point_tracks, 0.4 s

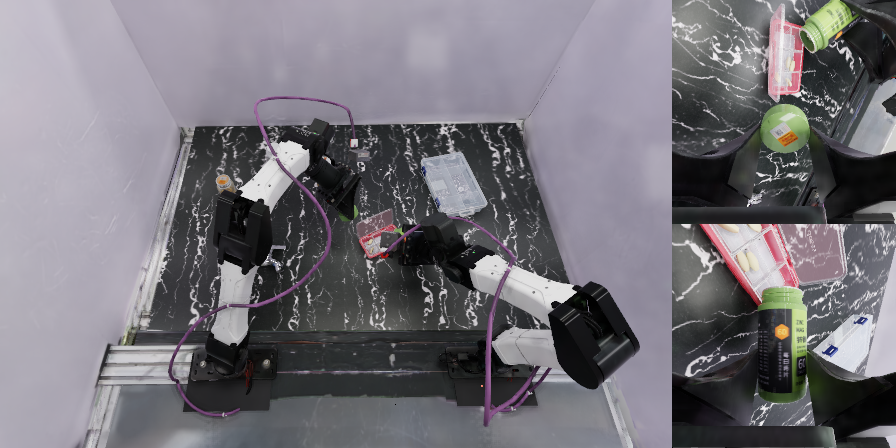R 213 42 990, -35 -17 92, 9 -98 -15, 49. L 29 -35 974, 67 50 55, 43 34 -84, 48. Camera 952, -2 -50 -87
0: (445.7, 250.7, 0.879)
1: (415.6, 252.7, 0.995)
2: (418.9, 227.0, 0.985)
10: (314.3, 184.9, 0.908)
11: (353.3, 214.7, 0.946)
12: (341.2, 206.6, 1.002)

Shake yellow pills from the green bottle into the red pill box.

0: (445.8, 250.7, 0.879)
1: (416.6, 244.8, 0.991)
2: (417.9, 234.7, 0.987)
10: (314.4, 184.8, 0.908)
11: (349.2, 211.9, 0.964)
12: (345.0, 209.1, 0.984)
